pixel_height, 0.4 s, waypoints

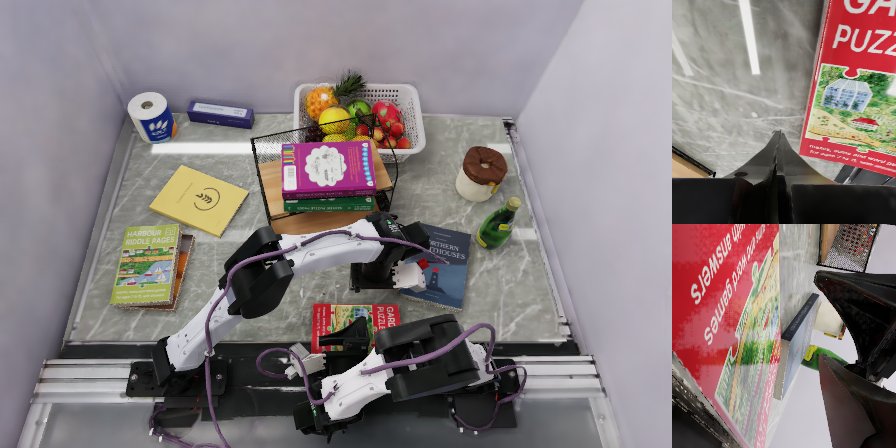R 73 924 277, -2 37 93, -2 -93 37, 65. L 73 916 380, -1 100 -1, 1 -1 -100, 0. Camera 973, 2 86 51, 100 -3 0

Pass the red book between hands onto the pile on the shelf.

R358333050500500500446 L353272131497527466550
